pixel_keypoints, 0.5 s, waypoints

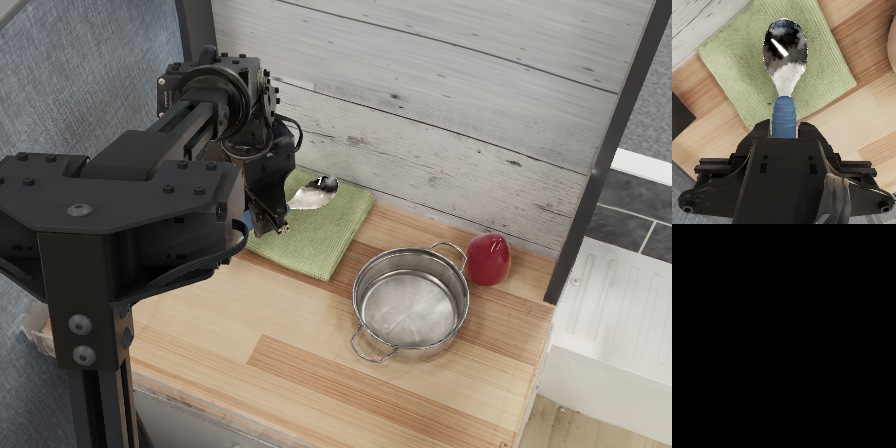R -68 -11 717, 1 58 82, 54 68 -49, 20. Camera 625, 0 -59 -80

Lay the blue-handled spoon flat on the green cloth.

R431330528438460517446485530
